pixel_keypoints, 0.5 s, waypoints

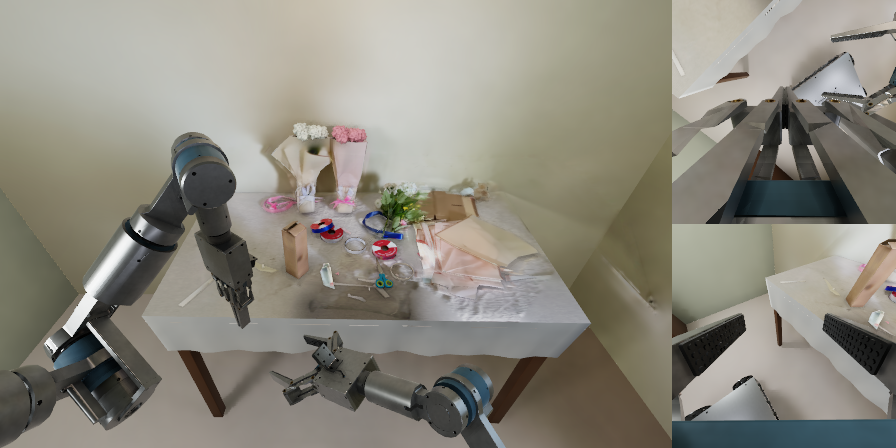R -100 281 680, -69 9 72, 60 -48 64, 93. L -186 191 641, 0 79 61, 80 37 -48, 0. Base. Camera 806, 0 -80 -61

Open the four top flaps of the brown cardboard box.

L396580500 B525497500
